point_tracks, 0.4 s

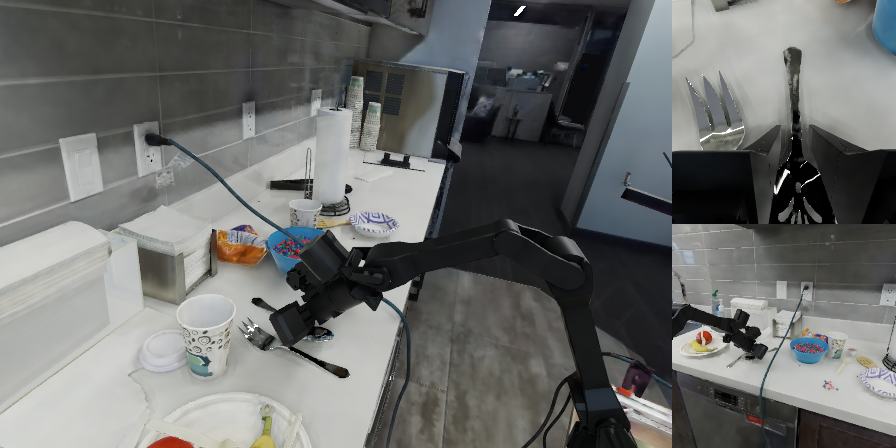R -78 185 772, -60 45 66, 62 -26 74, 25. Camera 511, 11 -91 -41
0: (332.9, 299.5, 0.693)
1: (287.6, 324.9, 0.755)
2: (303.8, 314.7, 0.789)

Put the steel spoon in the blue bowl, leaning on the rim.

0: (332.2, 300.5, 0.695)
1: (291.8, 322.9, 0.766)
2: (299.0, 318.4, 0.781)
